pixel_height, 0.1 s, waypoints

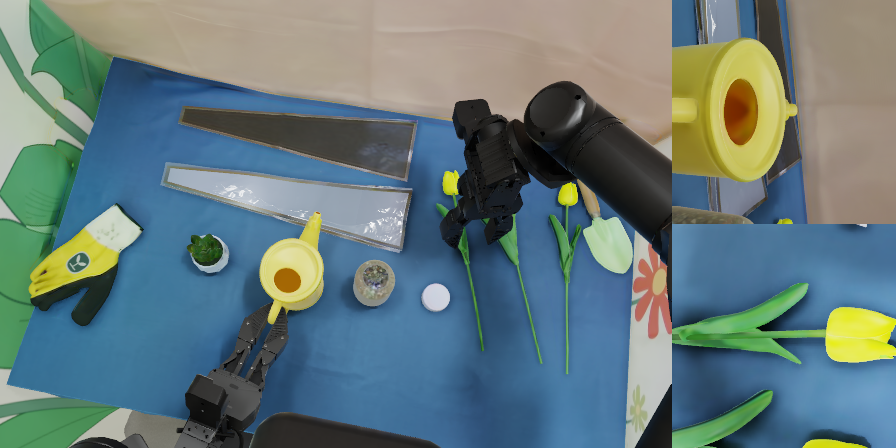R 223 939 244, 3 98 -20, 99 0 13, 51. L -95 913 112, 36 38 85, 92 0 -39, 13. Camera 1011, 0 96 27, 100 0 0

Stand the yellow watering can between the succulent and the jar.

R472237072500500500499 L275316094500500500487
